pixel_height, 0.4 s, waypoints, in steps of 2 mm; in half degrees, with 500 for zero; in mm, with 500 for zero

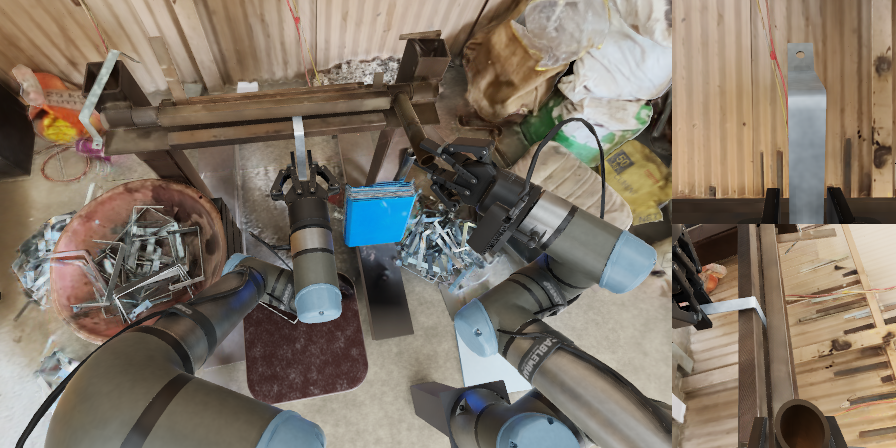R 174 465 295, -75 19 64, 4 -94 33, 31. L -36 598 360, -15 12 98, -99 0 -15, 29. Camera 1286, 6 94 34, 100 -6 0

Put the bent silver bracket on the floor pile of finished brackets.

R426152413495500500501 L302158345492499499471
